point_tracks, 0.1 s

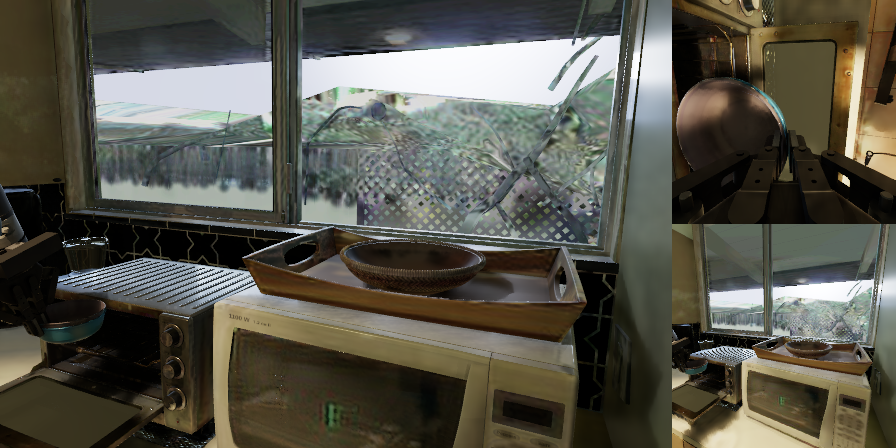R -498 167 737, 11 89 44, -36 45 -82, 6. Camera 546, 1 -99 -16
0: (6.4, 262.7, 0.684)
1: (44.7, 319.1, 0.748)
2: (30.4, 329.0, 0.726)

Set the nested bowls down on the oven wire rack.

0: (8.5, 277.7, 0.689)
1: (45.0, 333.2, 0.751)
2: (34.2, 341.1, 0.734)
